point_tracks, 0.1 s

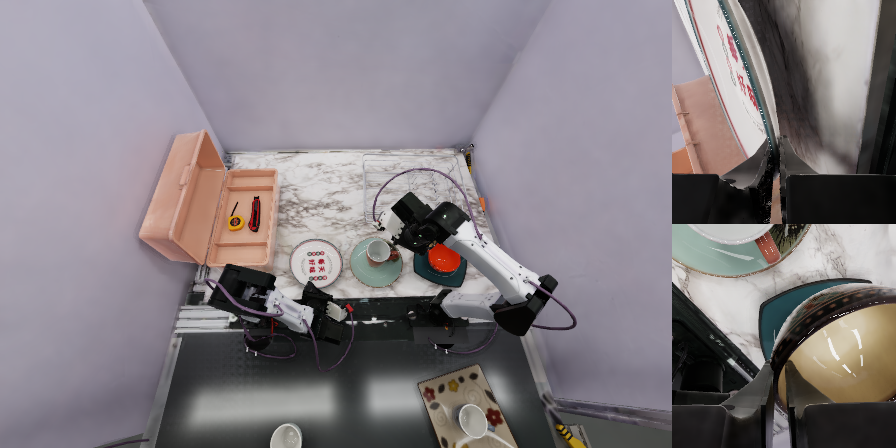R 240 75 817, -9 26 96, 44 -86 28, 7. L -86 218 936, 15 -48 87, -12 86 49, 5. Camera 950, 0 -49 -87
0: (430.2, 240.3, 0.702)
1: (411.7, 251.9, 0.814)
2: (414.8, 244.3, 0.821)
10: (303.0, 311.1, 0.832)
11: (311.6, 288.0, 0.942)
12: (312.1, 282.7, 0.930)

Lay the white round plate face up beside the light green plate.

0: (430.2, 240.3, 0.702)
1: (412.2, 250.9, 0.815)
2: (414.5, 245.2, 0.820)
10: (303.4, 311.1, 0.831)
11: (312.4, 287.4, 0.940)
12: (312.7, 283.2, 0.930)
